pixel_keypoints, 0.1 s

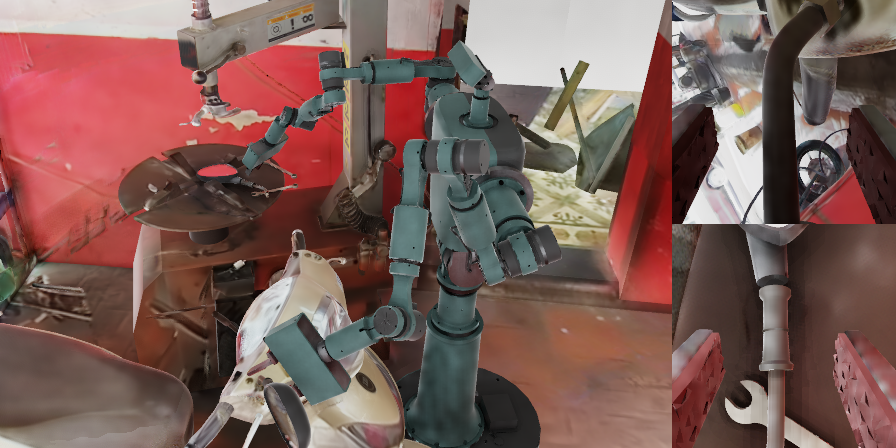R -269 -180 2475, -43 53 73, 57 -46 68, 36. L -132 285 1376, -78 45 43, 56 81 18, 43. Camera 1334, 0 -83 -56

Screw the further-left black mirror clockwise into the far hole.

R431385500413422501423413499 L481701490438754491420718491
